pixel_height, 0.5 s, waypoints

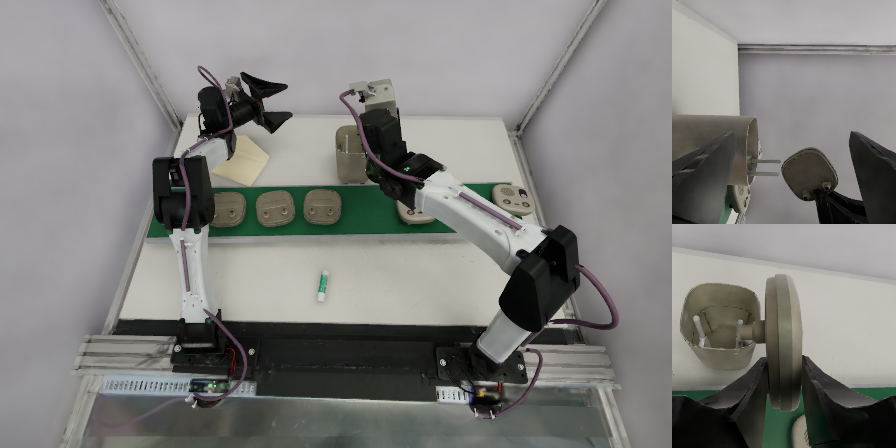R 102 564 556, 8 28 96, 97 -23 -2, 23. L -146 633 749, 76 1 65, 0 -100 3, 88. Camera 844, -1 87 50, 100 1 0

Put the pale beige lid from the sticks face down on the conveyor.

R385180215500550610488 L284101211500500500501
